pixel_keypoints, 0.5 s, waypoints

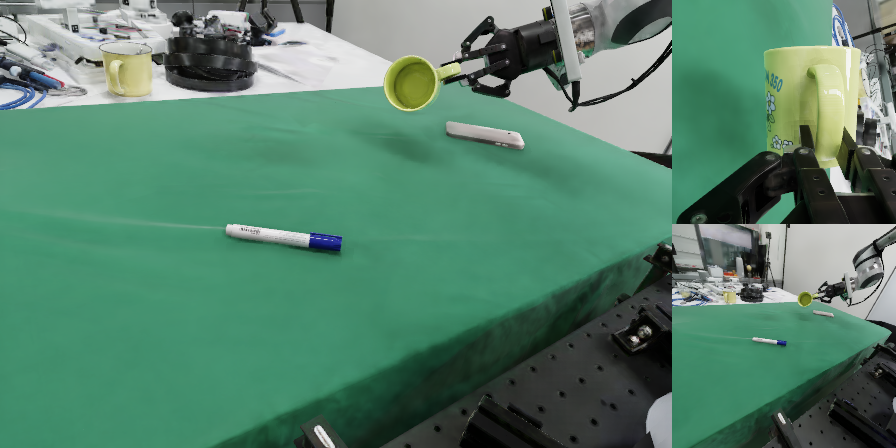R 190 -254 784, -95 26 14, -28 -95 -15, 18. Camera 315, 12 -84 -53

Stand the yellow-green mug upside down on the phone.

R711239520637254522638238509
